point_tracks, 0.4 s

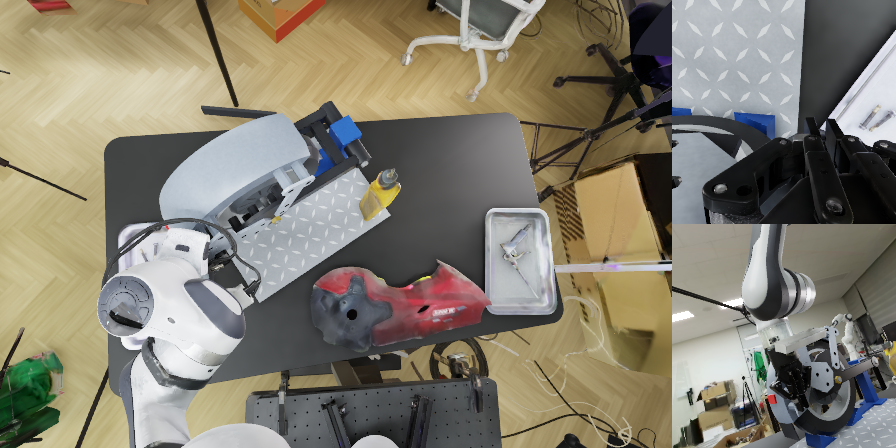R -275 97 707, -7 0 100, -84 55 -6, 13. Camera 904, 13 -17 -98
0: (192.4, 276.3, 0.588)
1: (219.0, 263.4, 0.708)
2: (206.5, 271.5, 0.706)

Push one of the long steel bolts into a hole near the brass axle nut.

0: (194.4, 279.7, 0.587)
1: (223.2, 264.7, 0.708)
2: (205.7, 276.0, 0.705)
